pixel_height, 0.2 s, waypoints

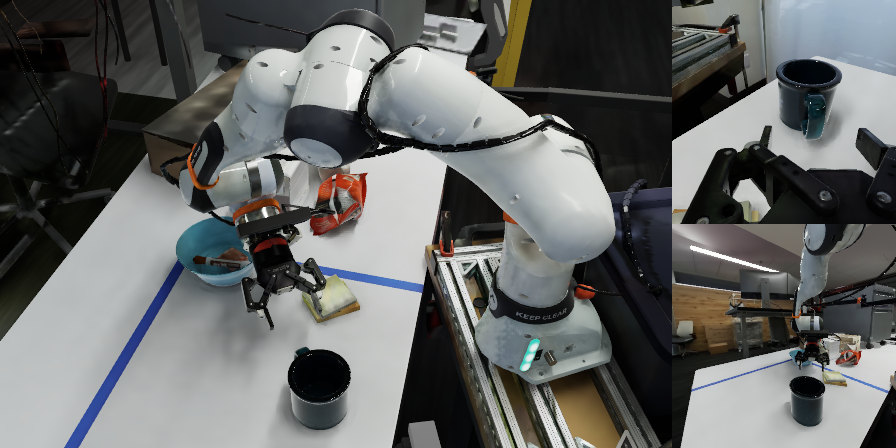R -72 904 760, 37 35 -86, -92 1 -39, 88. Camera 987, 0 66 75, 100 0 0

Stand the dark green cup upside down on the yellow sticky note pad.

R295326073499503500501
